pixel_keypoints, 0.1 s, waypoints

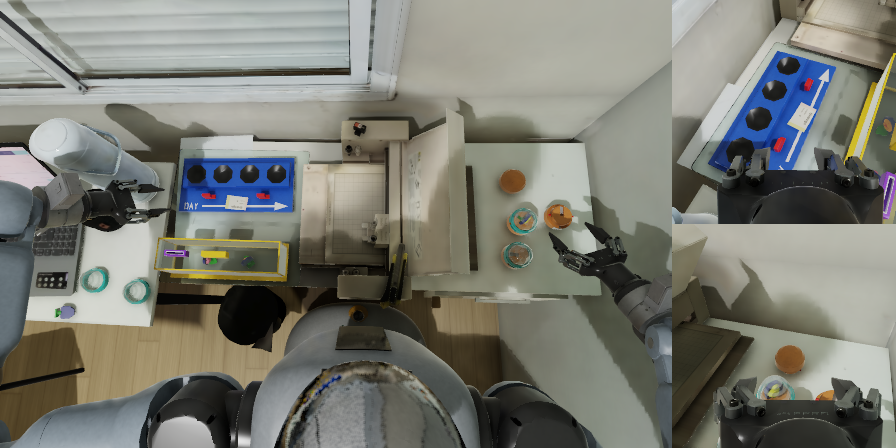R 509 12 838, -21 -64 74, 96 -27 4, 82. L -396 -55 880, 52 -10 85, 40 91 -13, 49. Camera 1002, -5 -22 -97

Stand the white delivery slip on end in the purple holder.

R768582519707534518746514518 L294451527345474526340437526
